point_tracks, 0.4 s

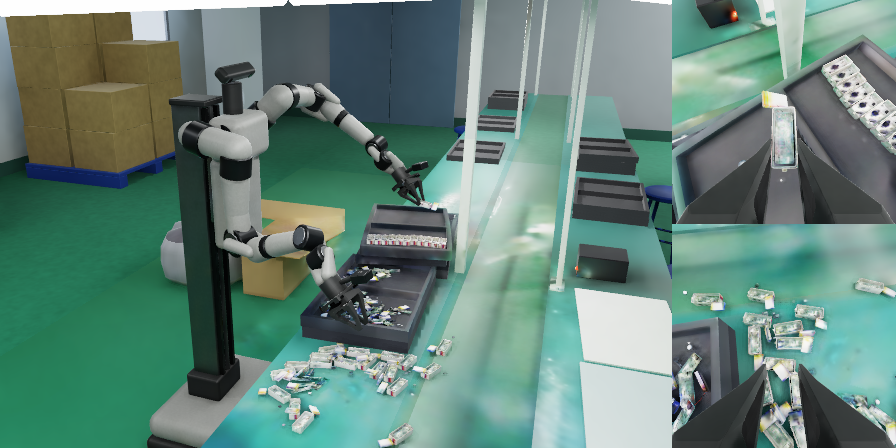R 61 243 1542, 61 79 -7, -48 30 -82, 32. L 290 -79 2173, 55 81 -19, -66 29 -70, 23. Camera 875, 0 -94 -34
0: (331.2, 284.2, 1.550)
1: (365.6, 318.7, 1.563)
2: (356.1, 327.8, 1.520)
10: (400.1, 173.7, 2.195)
11: (416.4, 202.9, 2.157)
12: (423.5, 199.7, 2.188)

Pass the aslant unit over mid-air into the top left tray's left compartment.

0: (336.2, 308.9, 1.537)
1: (367.0, 348.1, 1.541)
2: (354.0, 356.8, 1.503)
10: (395.7, 177.9, 2.267)
11: (417.9, 202.8, 2.244)
12: (420.4, 200.4, 2.272)
